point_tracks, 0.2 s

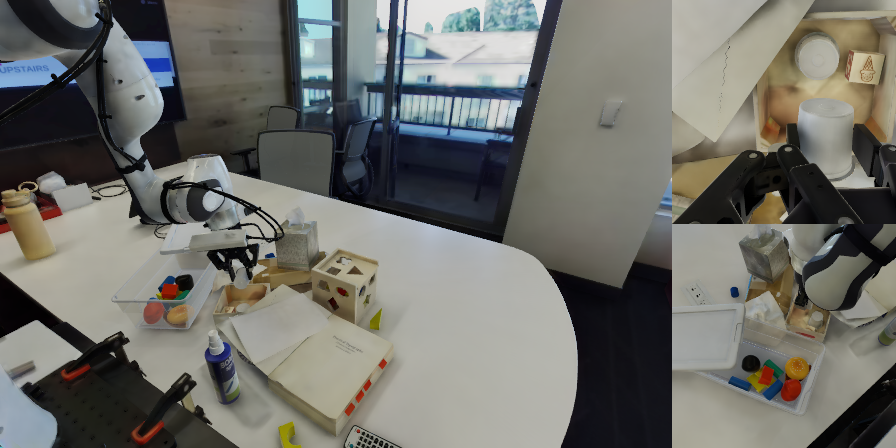R -263 145 939, 13 88 45, -99 11 7, 44. Camera 666, -1 -89 -45
0: (229.8, 238.9, 0.885)
1: (252.8, 274.9, 0.937)
2: (230.3, 277.3, 0.941)

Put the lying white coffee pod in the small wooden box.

0: (231.2, 239.2, 0.889)
1: (246.8, 275.5, 0.944)
2: (238.3, 276.4, 0.946)
